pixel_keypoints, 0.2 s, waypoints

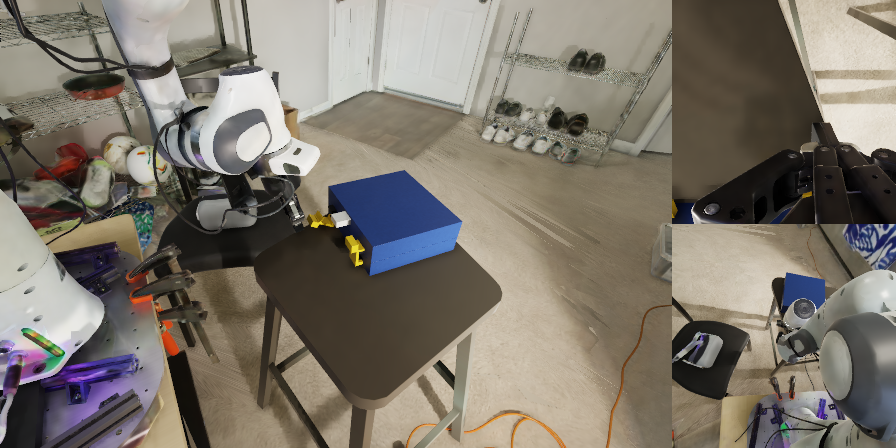R -85 5 751, 18 71 68, -39 -59 71, 0. Camera 441, 3 -77 -64

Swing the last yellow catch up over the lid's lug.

R450439500467505500464497500
